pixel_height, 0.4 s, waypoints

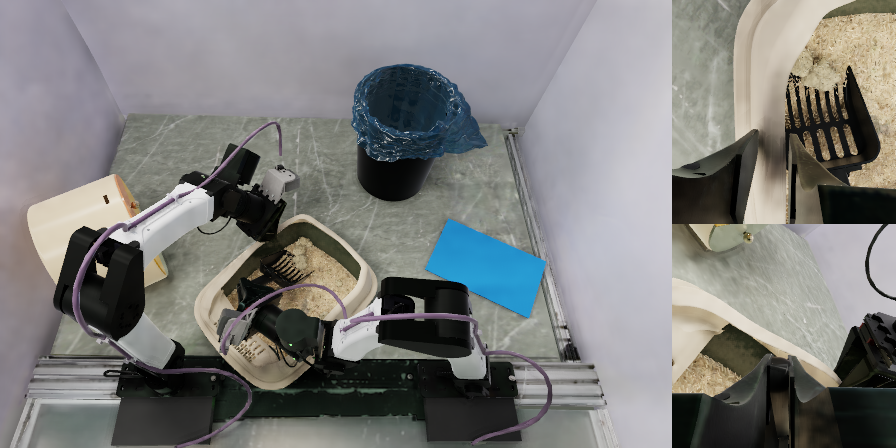R -163 831 342, -81 5 59, 36 -75 55, 11. L -117 852 477, 50 83 24, 66 -18 -73, 21. Camera 965, 3 86 51, 100 -3 0

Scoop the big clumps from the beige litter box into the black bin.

R266276129497497498489 L269236105499500502491
